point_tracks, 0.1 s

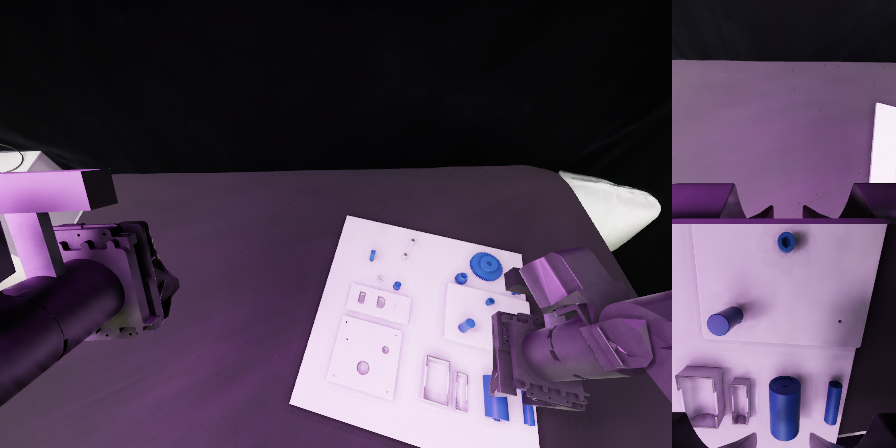R 252 247 405, -1 52 85, 98 18 -10, 45. L -204 74 328, -4 -26 96, 100 -4 3, 25. Camera 547, 0 -54 -84
0: (571.4, 395.7, 0.303)
1: (487.6, 390.1, 0.408)
2: (534.6, 401.2, 0.402)
10: (71.0, 363.7, 0.212)
11: (180.1, 286.7, 0.329)
12: (140.8, 288.5, 0.327)

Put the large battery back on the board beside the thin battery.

0: (606.7, 396.1, 0.263)
1: (503.1, 391.2, 0.368)
2: (556.3, 403.8, 0.362)
10: (70.9, 363.7, 0.212)
11: (179.8, 286.7, 0.329)
12: (140.9, 288.5, 0.327)
